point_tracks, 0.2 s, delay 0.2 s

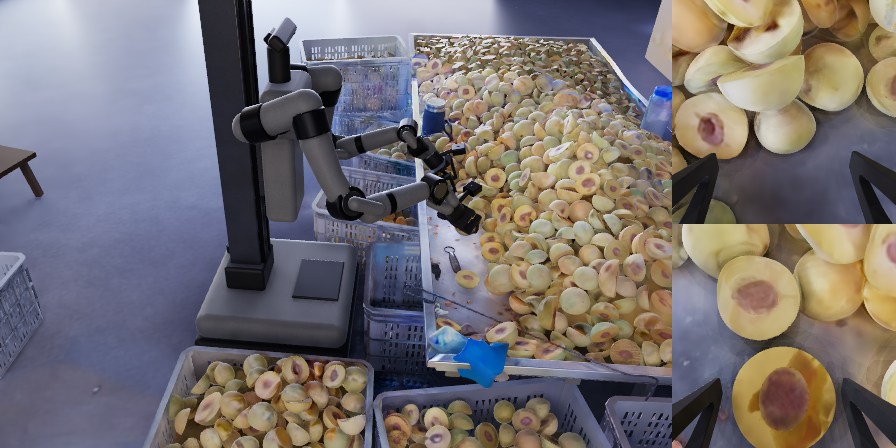R 399 1 1828, 49 40 78, 64 44 -63, 80. L 390 -135 1963, 66 68 31, -19 55 -81, 88. Base. Camera 1461, 0 -83 -56
0: (452.1, 208.0, 1.734)
1: (452.7, 217.3, 1.859)
2: (478.0, 231.6, 1.796)
10: (431.4, 157.3, 1.926)
11: (453.0, 191.5, 1.919)
12: (453.9, 175.3, 2.007)
base: (0.000, 0.000, 0.000)

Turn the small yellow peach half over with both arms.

0: (451.5, 204.6, 1.734)
1: (451.8, 213.9, 1.859)
2: (477.4, 228.2, 1.796)
10: (431.3, 157.3, 1.926)
11: (452.9, 191.6, 1.920)
12: (453.8, 175.1, 2.009)
base: (0.000, 0.000, -0.001)
